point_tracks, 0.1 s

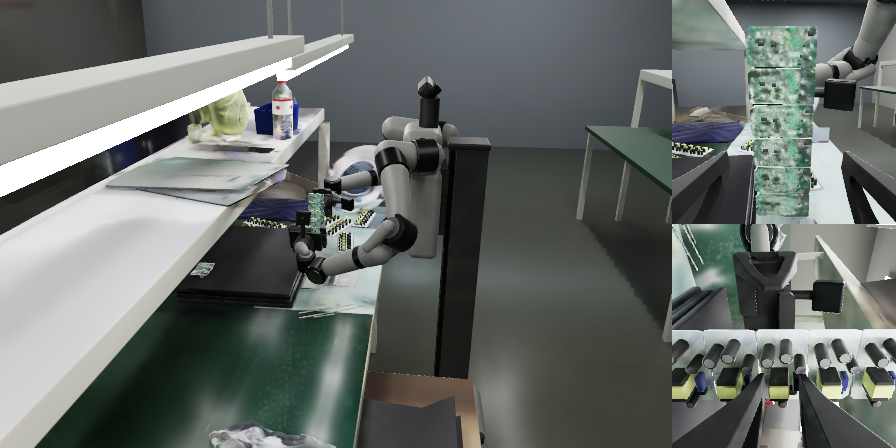R -65 -38 1978, -22 43 -88, -2 -90 -44, 21. L -74 3 1914, 22 -56 80, 97 8 -21, 72. Camera 855, 0 -94 -34
0: (324.9, 198.6, 2.083)
1: (316.6, 218.3, 1.987)
2: (316.2, 207.1, 1.969)
10: (303.0, 247.1, 1.818)
11: (326.8, 226.2, 1.904)
12: (299.1, 223.8, 1.923)

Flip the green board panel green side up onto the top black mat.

0: (324.6, 198.6, 2.085)
1: (315.8, 215.0, 1.983)
2: (315.6, 209.6, 1.975)
10: (304.9, 243.8, 1.835)
11: (328.7, 223.1, 1.921)
12: (300.9, 220.6, 1.941)
